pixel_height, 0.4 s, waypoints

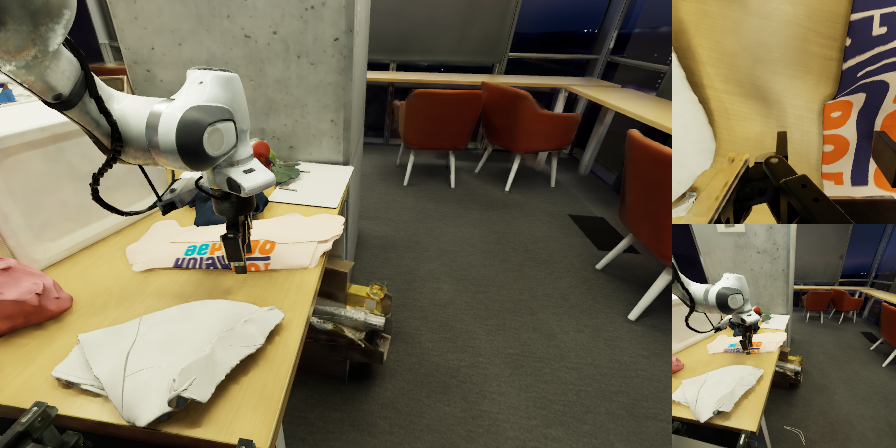R -180 415 537, 1 100 -3, -8 3 100, 63. Camera 447, 0 52 85, 100 -1 0

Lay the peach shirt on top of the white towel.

R246264014504502501501
